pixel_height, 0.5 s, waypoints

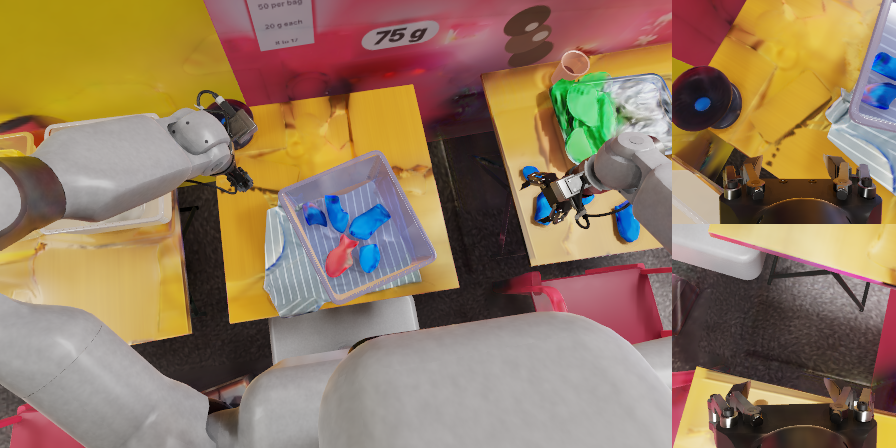R 476 989 284, -13 99 1, -42 -7 90, 82. L -221 885 329, -2 98 19, 66 16 -74, 68. Camera 1129, 0 97 23, 100 0 0

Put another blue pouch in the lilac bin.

R542204114504459488499 L236172247501501502501
